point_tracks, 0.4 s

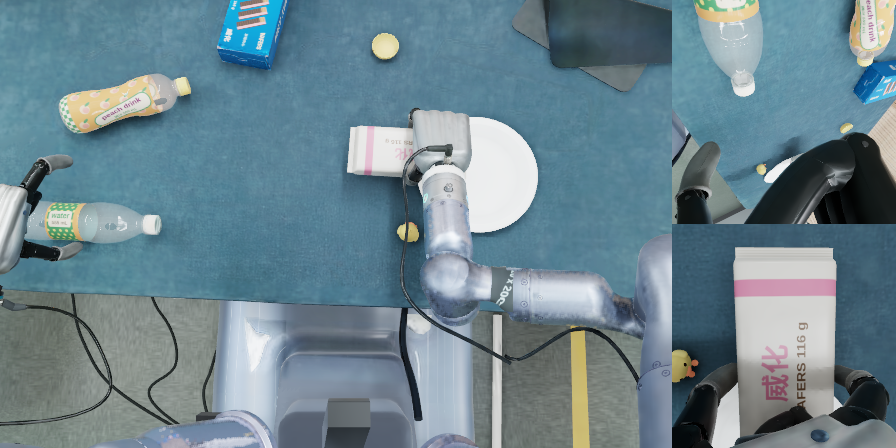R 121 -111 814, -22 12 97, 8 -99 14, 73, tips 5 82 132, -3 143 143, -12 77 84, -30 81 77, -49 79 77. L -362 -24 689, 57 -20 80, 0 -97 -24, 101, tips 7 63 137, 13 155 141, 24 86 75, 39 85 65, 53 88 52. Camera 849, -1 -19 -98
0: (444.9, 130.8, 0.698)
1: (411.0, 182.2, 0.807)
2: (414.3, 125.2, 0.821)
3: (0.005, 0.082, 0.132)
4: (-0.003, 0.143, 0.143)
5: (-0.012, 0.077, 0.084)
6: (-0.030, 0.081, 0.077)
7: (-0.049, 0.079, 0.077)
10: (-37.9, 224.3, 0.593)
11: (59.0, 161.0, 0.674)
12: (70.7, 249.6, 0.704)
13: (0.007, 0.063, 0.137)
14: (0.013, 0.155, 0.141)
15: (0.024, 0.086, 0.075)
16: (0.039, 0.085, 0.065)
17: (0.053, 0.088, 0.052)

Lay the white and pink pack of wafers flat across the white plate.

0: (521.5, 143.2, 0.695)
1: (473.9, 178.5, 0.810)
2: (488.6, 136.5, 0.816)
